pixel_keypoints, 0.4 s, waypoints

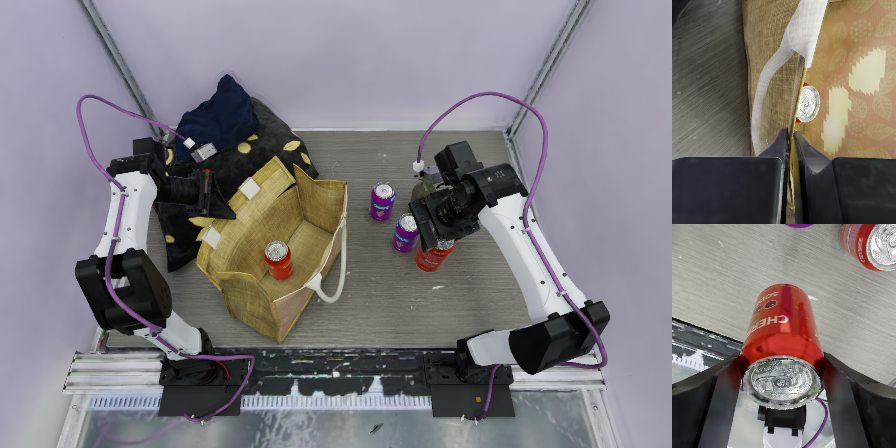R 221 35 847, -15 27 95, 92 -31 23, 66. L -242 -26 901, 75 7 66, 66 4 -75, 4. Camera 971, 0 -51 -86

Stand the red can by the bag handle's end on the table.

R618526601590550596606541581 L342476500396483503394483497
